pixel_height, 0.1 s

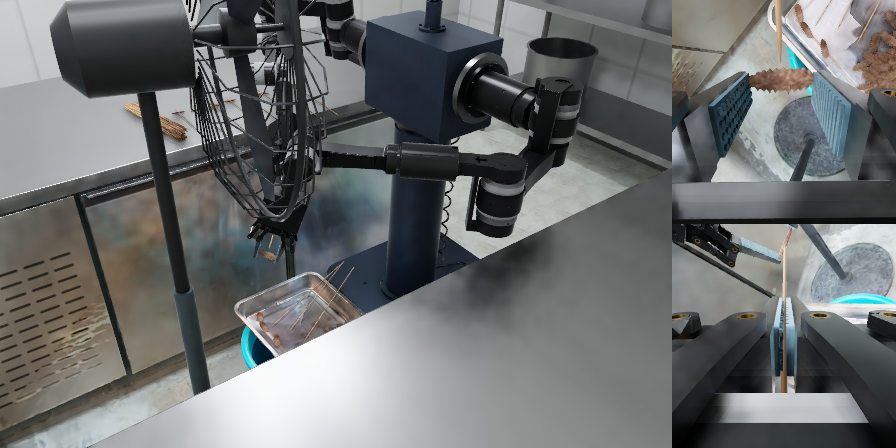R -124 781 1276, 5 61 -79, -66 61 43, 1. L -161 845 1109, -30 93 19, 94 32 -10, 42. Camera 1522, 0 56 83, 100 0 0

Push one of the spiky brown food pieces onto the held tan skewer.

R286194741500500500499 L269251680500500500501
